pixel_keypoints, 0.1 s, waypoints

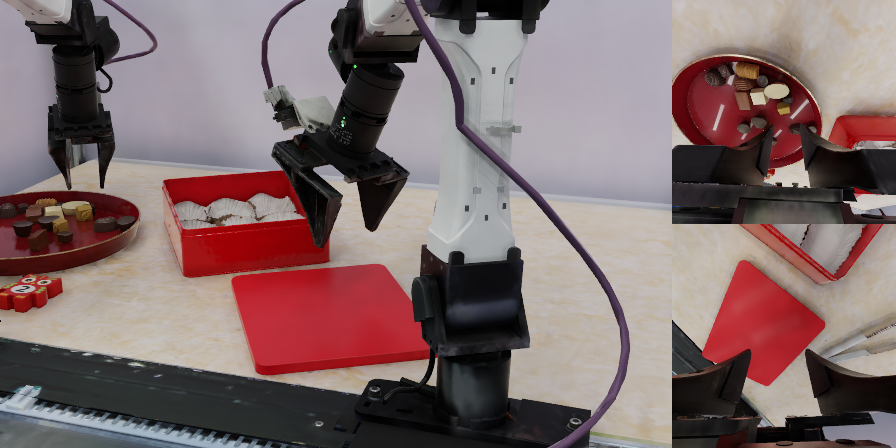R 9 2 1048, -33 79 53, 68 -19 71, 86. L -380 -68 1332, -8 83 56, 96 -9 27, 42. Camera 435, 0 -95 -32

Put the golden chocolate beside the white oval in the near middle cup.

R572384469484490490557491477 L245326502270429503230434503
